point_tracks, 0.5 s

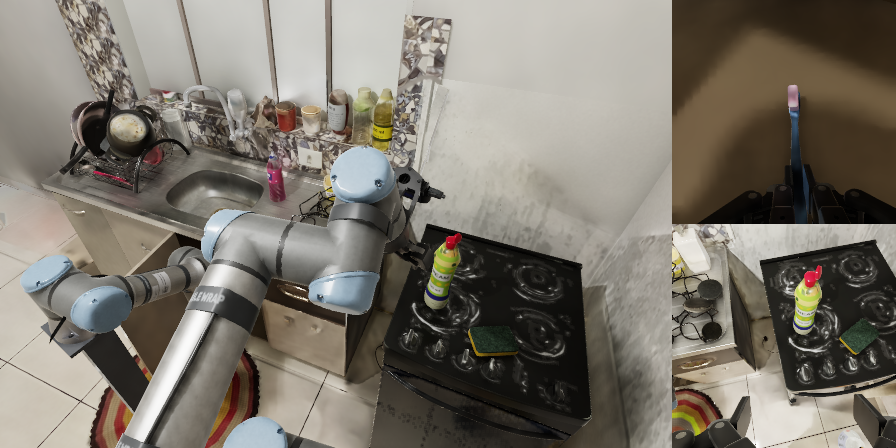R 113 59 735, 27 38 88, 82 38 -42, 87. L -434 414 1924, -9 24 97, 99 -9 11, 13. Camera 1628, 0 -75 -66
0: (385.8, 232.0, 0.629)
1: (371.2, 243.7, 0.758)
2: (421.4, 267.1, 0.713)
10: (245.5, 306.2, 1.809)
11: (252.3, 306.7, 1.926)
12: (245.6, 307.4, 1.923)

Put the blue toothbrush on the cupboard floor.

0: (385.8, 232.0, 0.629)
1: (371.2, 243.6, 0.758)
2: (421.4, 267.1, 0.713)
10: (246.7, 305.2, 1.813)
11: (251.6, 307.2, 1.929)
12: (247.5, 307.8, 1.926)
